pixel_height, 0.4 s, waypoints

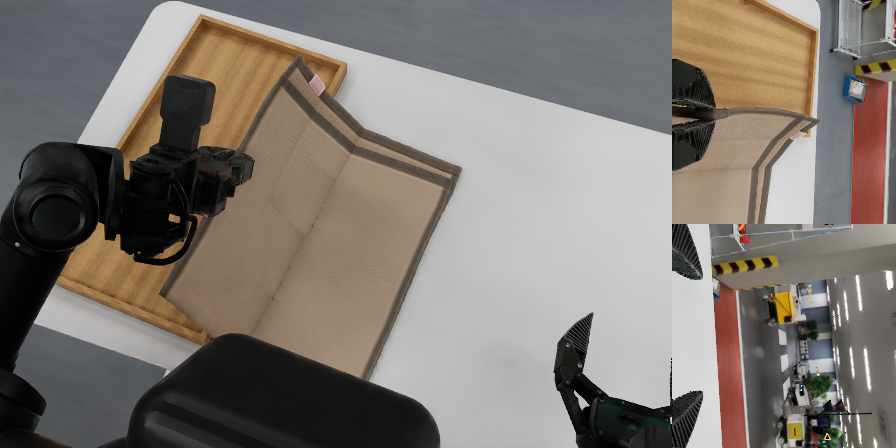R 337 888 338, 27 4 96, 96 10 -27, 94. L -131 927 567, 24 71 66, 95 -3 -31, 9. Camera 1087, 0 89 45, 100 0 0

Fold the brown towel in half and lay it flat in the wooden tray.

L193123181502501502491
